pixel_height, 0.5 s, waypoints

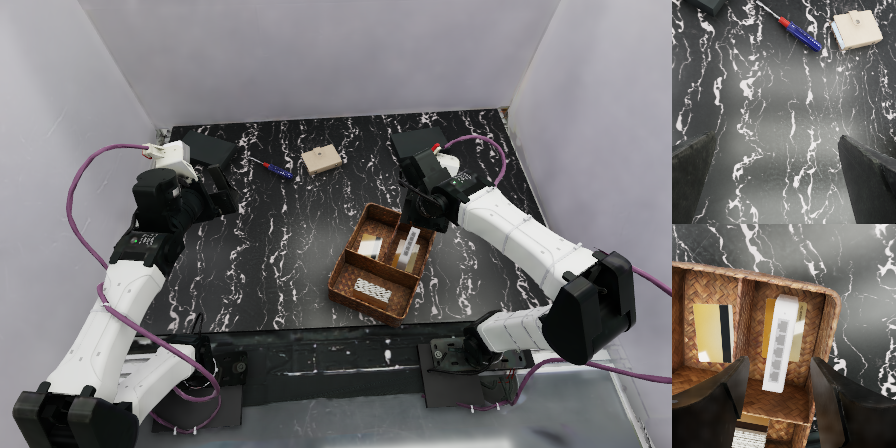R 187 713 438, 10 84 53, 97 4 -25, 47. L -268 636 455, 7 44 90, 96 -26 5, 91. Camera 868, -1 86 52, 100 1 0

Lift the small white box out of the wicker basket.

R416232131485517498499 L214195231
